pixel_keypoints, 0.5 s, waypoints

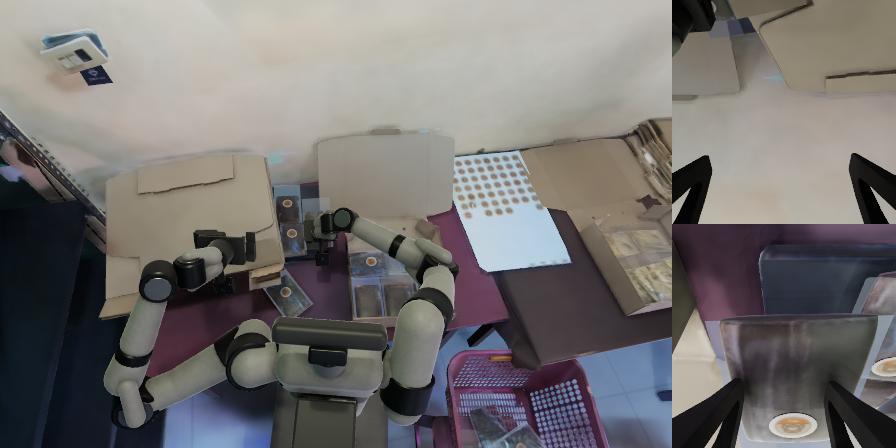R -51 33 1334, -4 16 99, -100 6 -5, 50. L -243 26 972, 8 -36 93, -100 -4 6, 89. Camera 1263, 1 -52 -86

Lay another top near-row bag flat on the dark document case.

R474498539483500536466502536
